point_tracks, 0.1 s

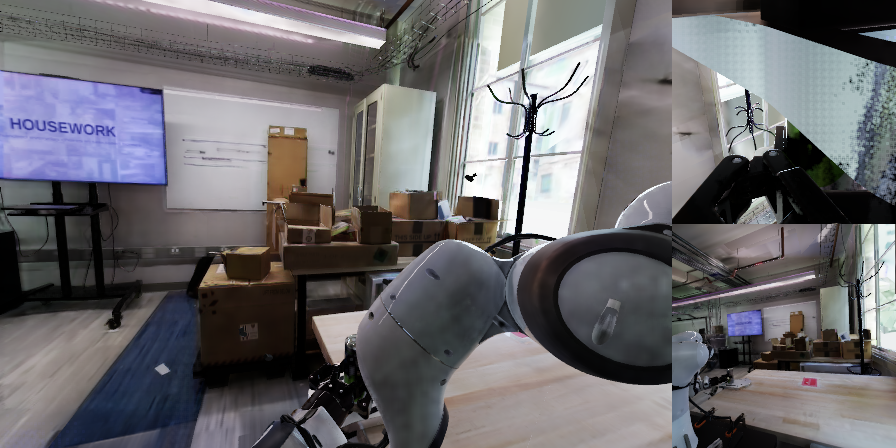R 50 317 607, 55 -25 80, -83 -10 54, 54. Camera 488, 4 -99 -15
0: (327.7, 408.4, 0.511)
1: (373.7, 372.5, 0.587)
2: (344.4, 359.8, 0.627)

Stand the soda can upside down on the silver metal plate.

0: (327.7, 408.4, 0.511)
1: (366.9, 369.6, 0.596)
2: (350.6, 362.4, 0.618)
